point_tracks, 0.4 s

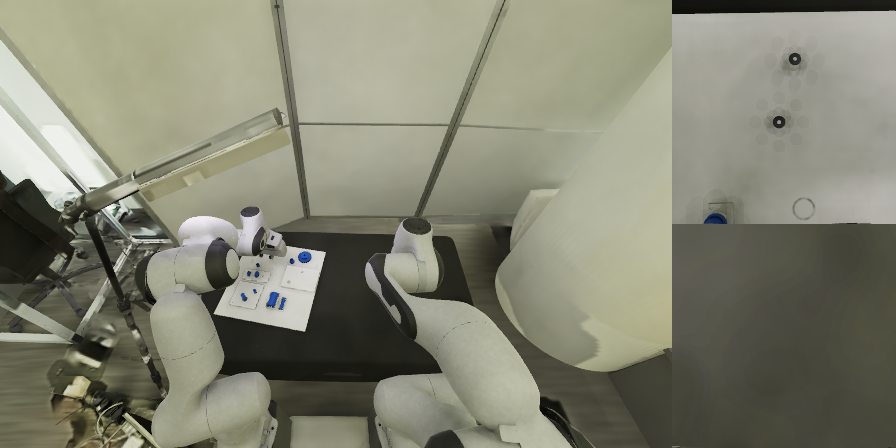R 198 186 910, 0 65 76, 100 -4 3, 78. L -306 139 1248, 2 65 76, 98 15 -15, 35. Camera 1116, 0 -66 -75
0: (404.9, 261.5, 0.819)
1: (382.9, 282.7, 0.909)
2: (413.3, 281.4, 0.912)
10: (260.0, 238.9, 1.157)
11: (271.9, 256.7, 1.244)
12: (260.2, 254.7, 1.252)

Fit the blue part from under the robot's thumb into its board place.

10: (282.8, 241.2, 1.155)
11: (293.0, 259.0, 1.241)
12: (280.8, 257.0, 1.249)
